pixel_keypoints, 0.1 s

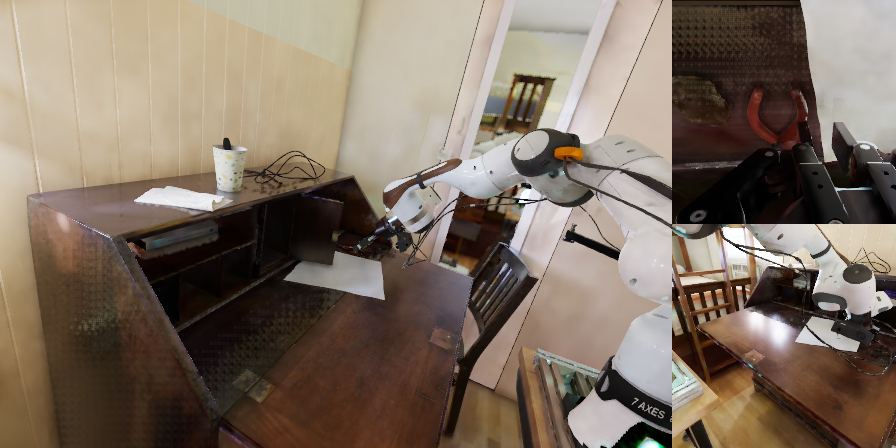R 81 88 1215, -71 55 44, -41 19 -89, 22. Camera 505, 17 -93 -33

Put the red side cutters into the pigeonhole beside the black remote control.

R543515513521536519517542511
